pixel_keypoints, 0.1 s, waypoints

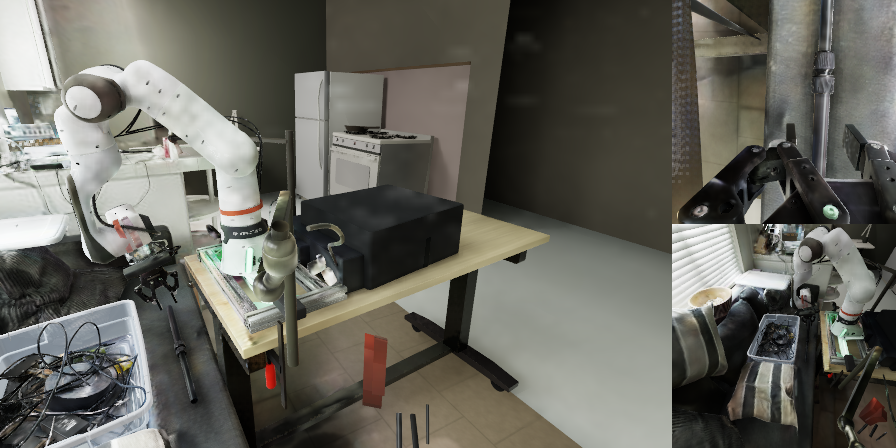R -556 262 1219, 32 91 27, -83 41 -38, 44. Camera 496, 0 -94 -33

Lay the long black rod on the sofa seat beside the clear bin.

R315567493341608490325620494
